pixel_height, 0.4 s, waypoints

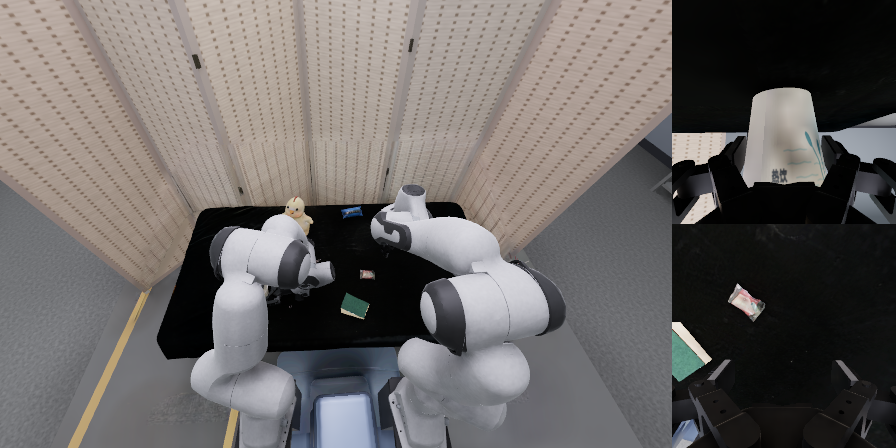R 240 900 601, 0 100 0, 84 0 54, 85. L -297 1052 490, -89 45 -6, 7 0 -100, 66. Camera 1109, 1 78 63, 100 -1 0

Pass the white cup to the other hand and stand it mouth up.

R394250209500500500499 L261292058500499499501
